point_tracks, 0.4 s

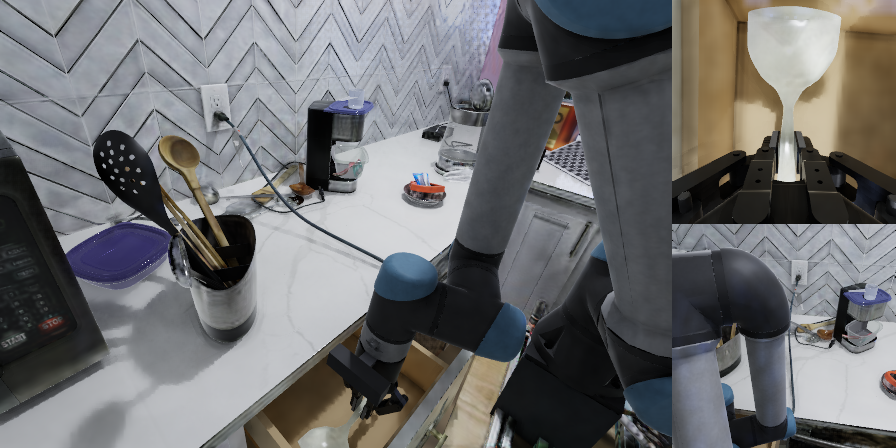R 46 317 569, -17 87 46, -75 -42 51, 13. Camera 464, 6 -85 -53
0: (378.3, 358.3, 0.513)
1: (369.9, 411.6, 0.560)
2: (354.9, 398.4, 0.577)

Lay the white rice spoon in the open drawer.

0: (373.7, 365.1, 0.527)
1: (359.6, 411.2, 0.581)
2: (351.1, 402.9, 0.591)
